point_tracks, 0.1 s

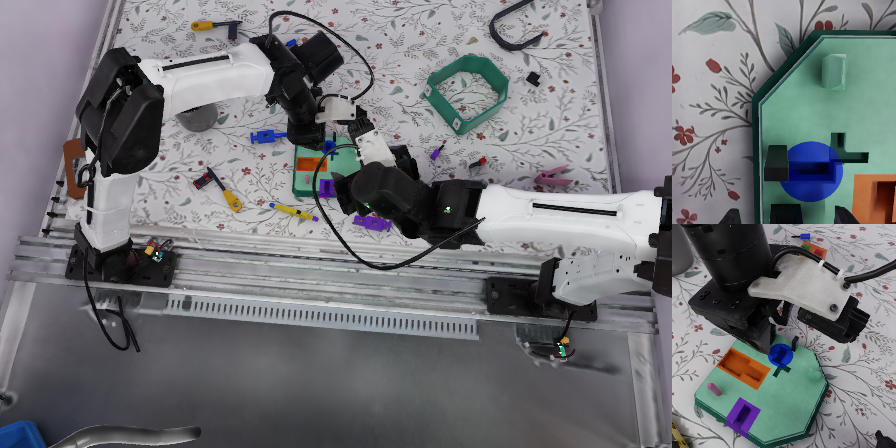R 42 -100 764, -38 -51 77, 88 -45 14, 93. L -37 -178 907, 26 31 91, -3 95 -32, 45. Camera 854, 1 -31 -95
0: (394.2, 197.8, 0.671)
1: (331.2, 179.8, 0.756)
2: (388.9, 151.3, 0.772)
10: (298.2, 103.3, 0.797)
11: (317.3, 150.6, 0.896)
12: (318.6, 122.4, 0.917)

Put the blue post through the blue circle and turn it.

0: (394.3, 197.6, 0.671)
1: (331.2, 179.8, 0.756)
2: (388.9, 151.3, 0.772)
10: (297.4, 100.5, 0.791)
11: (316.5, 148.5, 0.890)
12: (318.0, 119.7, 0.911)
